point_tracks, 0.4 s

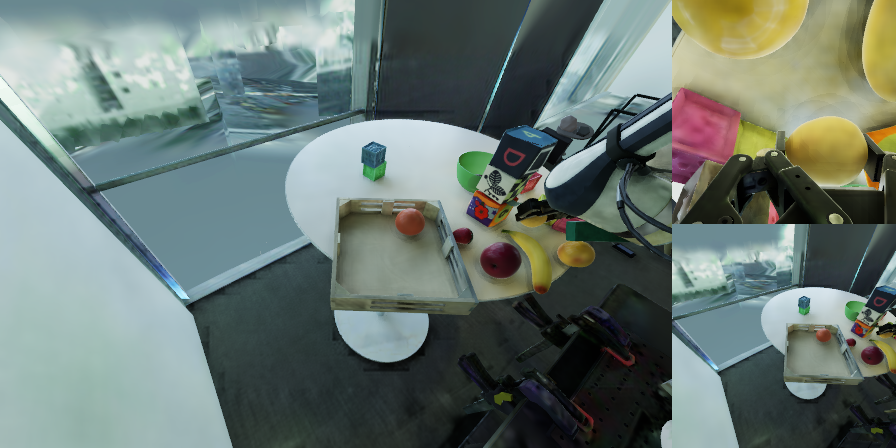R 513 -18 654, 2 29 96, -100 -2 2, 61. Camera 493, 0 -70 -72
0: (571.9, 199.8, 0.539)
1: (546.9, 217.4, 0.653)
2: (515.6, 216.9, 0.655)

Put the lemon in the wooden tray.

0: (610.7, 161.8, 0.464)
1: (567.6, 189.5, 0.578)
2: (545.2, 188.9, 0.579)
